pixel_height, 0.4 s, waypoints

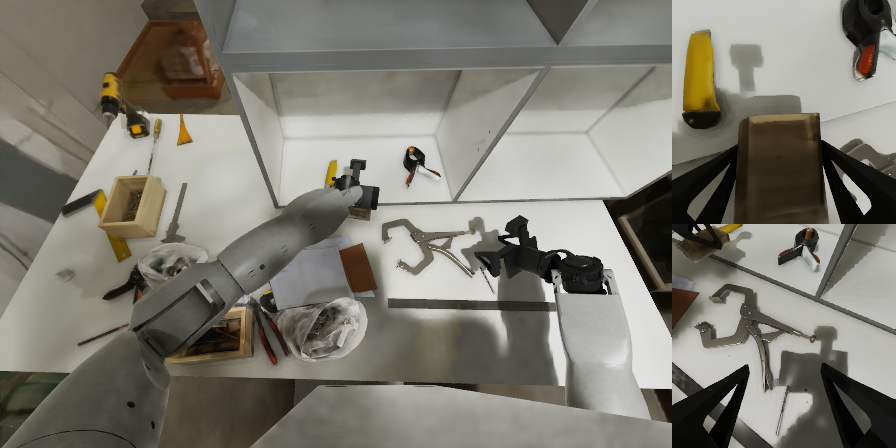R 415 683 290, -35 71 61, 87 0 50, 85. L 70 727 477, 22 85 48, 97 -13 -22, 88. Base. Head 0 62. Camera 797, 0 88 47, 100 0 0

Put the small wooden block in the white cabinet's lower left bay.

R491247114500500500501 L358183066500495500459 B500500500
